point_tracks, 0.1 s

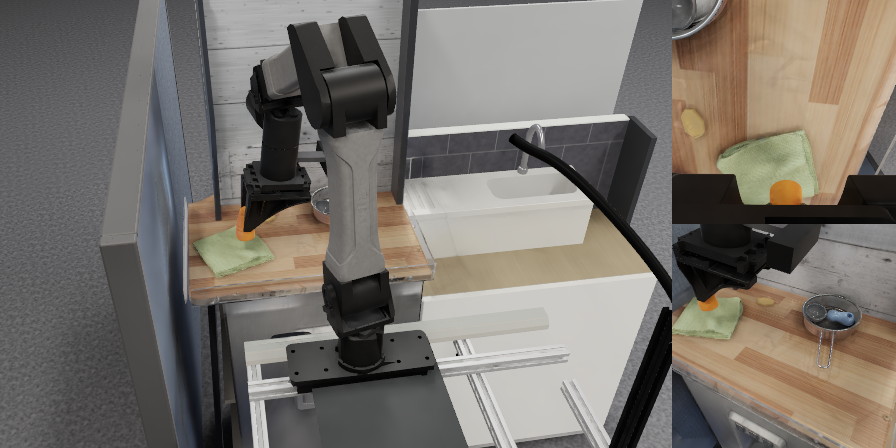R -146 -6 1150, -13 82 55, 27 57 -78, 23. Camera 755, 1 -80 -60
0: (251.2, 155.8, 1.084)
1: (244.0, 213.2, 1.167)
2: (248.5, 227.9, 1.134)

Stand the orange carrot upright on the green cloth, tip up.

0: (238.8, 162.2, 1.104)
1: (233.5, 219.5, 1.184)
2: (234.6, 231.0, 1.157)
